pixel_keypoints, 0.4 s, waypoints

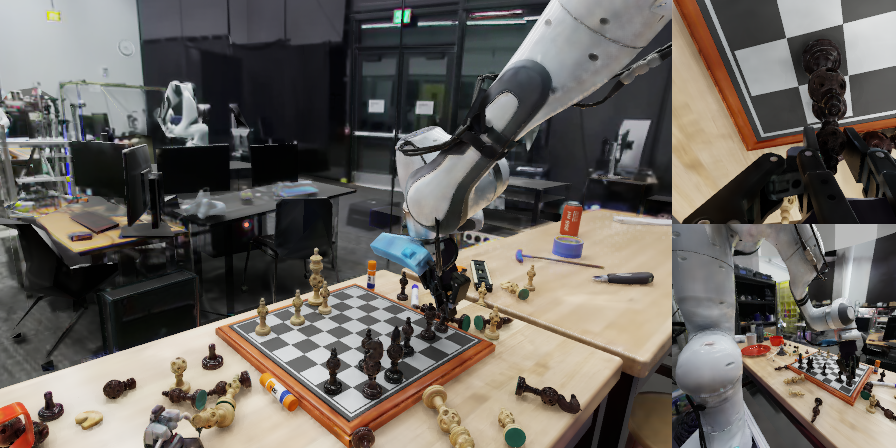R 210 161 801, 22 92 33, -44 -20 87, 21. Camera 412, 3 -97 -24

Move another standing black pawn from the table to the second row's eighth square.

R600542500613629510605622491
